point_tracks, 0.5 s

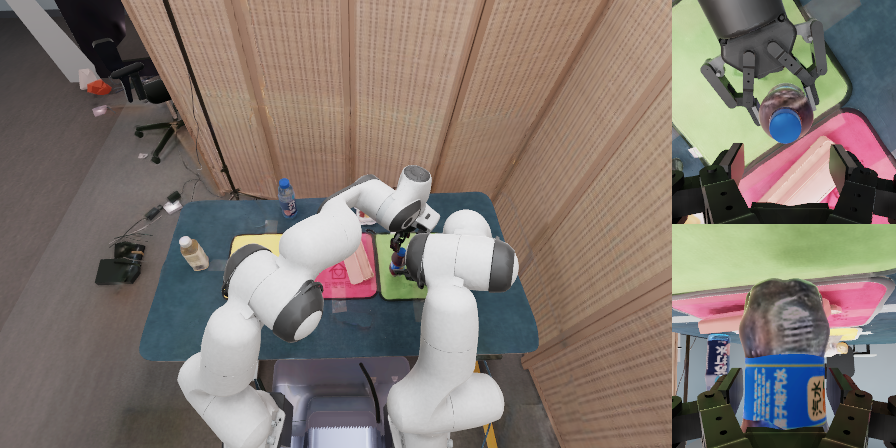R 230 142 1252, -90 2 43, -24 80 -55, 57. L 218 58 1139, 4 57 82, -58 68 -45, 59. Camera 1214, -2 -57 -82
0: (432.6, 263.9, 1.200)
1: (400.5, 254.0, 1.273)
2: (397.5, 272.3, 1.230)
10: (406.4, 220.6, 1.040)
11: (395.7, 250.0, 1.121)
12: (407.4, 233.3, 1.157)

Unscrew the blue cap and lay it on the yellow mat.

0: (432.3, 264.1, 1.197)
1: (399.3, 258.6, 1.259)
2: (397.8, 267.5, 1.238)
10: (408.1, 221.4, 1.037)
11: (396.8, 251.1, 1.117)
12: (408.2, 234.0, 1.154)
